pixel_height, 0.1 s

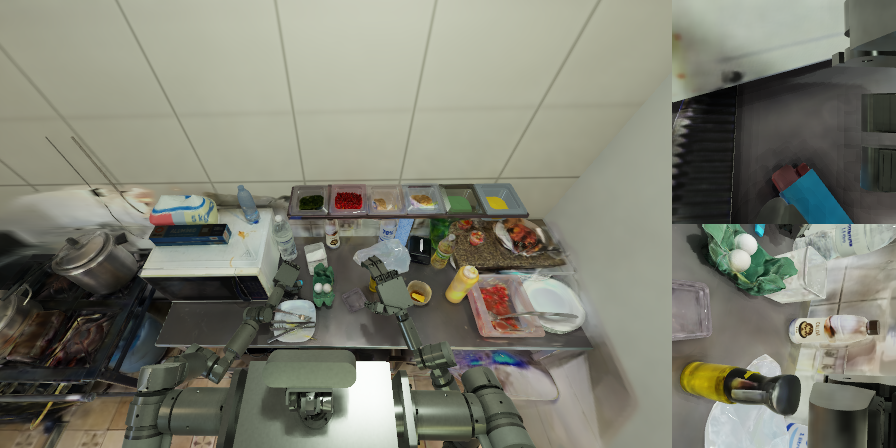R 107 925 459, -44 78 45, -20 40 -89, 122, tips -60 -29 152, -100 -166 147, -78 -189 142, -6 -90 63. L -281 1232 650, -23 97 -2, -14 -1 99, 39, tips -57 85 126, -62 130 122, -39 154 127, -11 105 33. Camera 1267, -2 77 64, 100 3 0

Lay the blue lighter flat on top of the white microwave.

R372286340500500500502t501499500i500501500m500500500r500500500 L289281033500500500503t500500500i500500500m500500500r500500500
